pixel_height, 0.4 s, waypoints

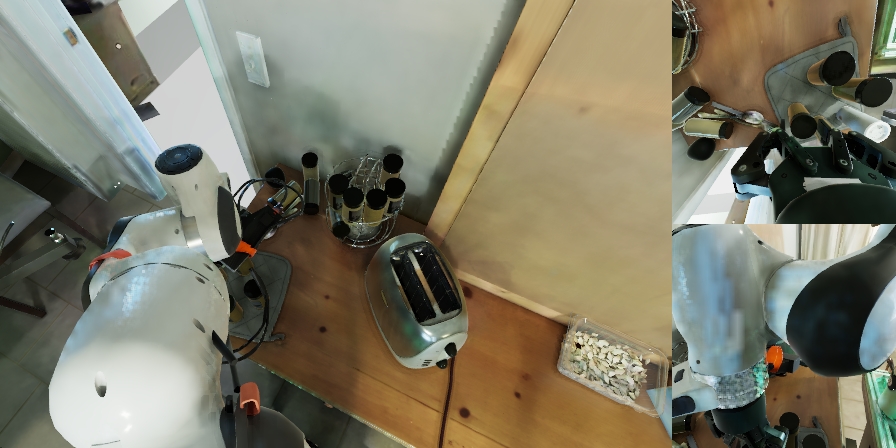R -227 762 343, 0 100 0, -57 0 -82, 60. Camera 853, 0 88 48, 100 0 0

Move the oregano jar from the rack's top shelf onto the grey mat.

R238241147500500500501
